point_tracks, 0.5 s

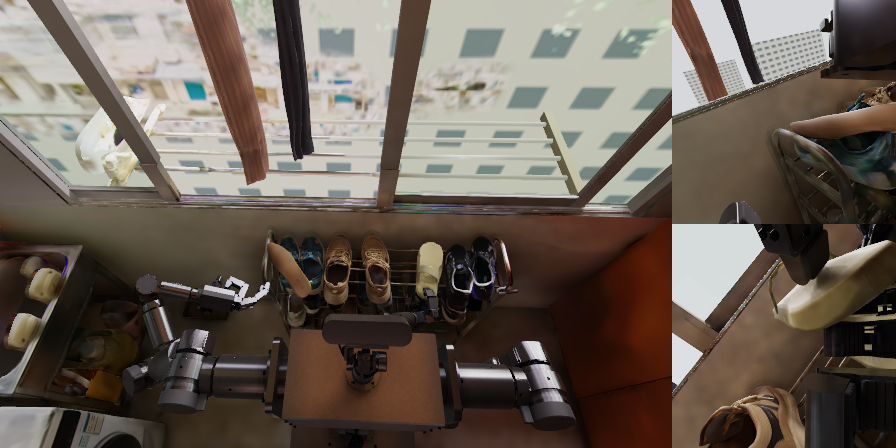R 326 238 1308, 12 -93 36, -11 -37 -92, 17, tips -63 -79 127, -68 -114 135, -34 -106 114, -5 -90 64. L -351 202 1270, 3 -57 82, 100 -1 -4, 129, tips -62 47 147, -95 192 126, -74 219 119, -11 105 32. Camera 1354, -2 -54 -84
0: (423.7, 322.4, 1.265)
1: (424.2, 289.9, 1.325)
2: (425.5, 287.8, 1.291)
3: (-0.063, -0.079, 0.127)
4: (-0.068, -0.114, 0.135)
5: (-0.034, -0.106, 0.114)
6: (-0.005, -0.090, 0.064)
10: (228.1, 306.1, 1.172)
11: (258.1, 280.5, 1.267)
12: (216.8, 280.7, 1.274)
13: (-0.062, 0.047, 0.147)
14: (-0.095, 0.192, 0.126)
15: (-0.074, 0.219, 0.119)
16: (-0.011, 0.105, 0.032)

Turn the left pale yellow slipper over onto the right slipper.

0: (424.6, 325.4, 1.263)
1: (425.1, 293.6, 1.330)
2: (426.3, 291.0, 1.298)
3: (-0.064, -0.079, 0.127)
4: (-0.069, -0.115, 0.136)
5: (-0.034, -0.106, 0.113)
10: (228.1, 306.2, 1.172)
11: (258.1, 280.4, 1.267)
12: (216.8, 280.8, 1.274)
